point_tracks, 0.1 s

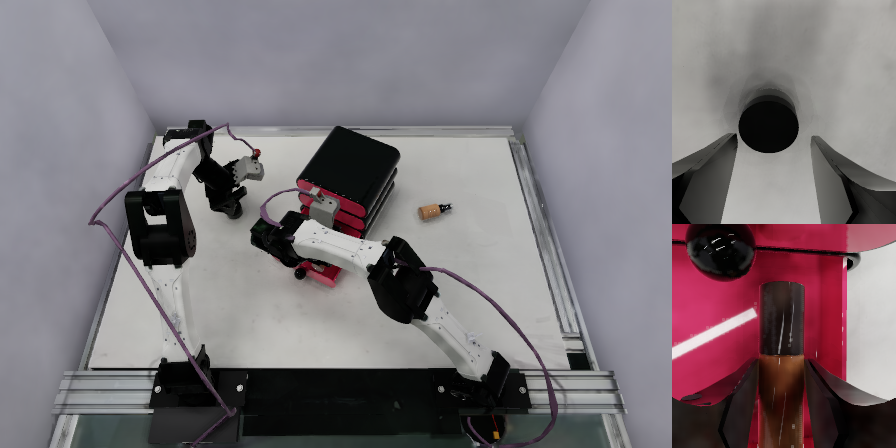R -19 59 1022, 45 -19 88, 87 32 -37, 32. L -282 -58 1092, 41 41 82, 25 81 -53, 58. Camera 965, 0 -51 -86
0: (303.5, 260.5, 0.917)
1: (319.4, 244.2, 1.032)
2: (337.3, 251.4, 1.012)
10: (200.1, 180.0, 0.994)
11: (232.3, 213.8, 1.072)
12: (228.9, 191.1, 1.113)

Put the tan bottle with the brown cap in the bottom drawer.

0: (306.4, 262.1, 0.925)
1: (328.8, 247.5, 1.032)
2: (335.6, 250.1, 1.024)
10: (199.7, 179.6, 0.991)
11: (232.1, 213.3, 1.070)
12: (228.7, 190.3, 1.110)
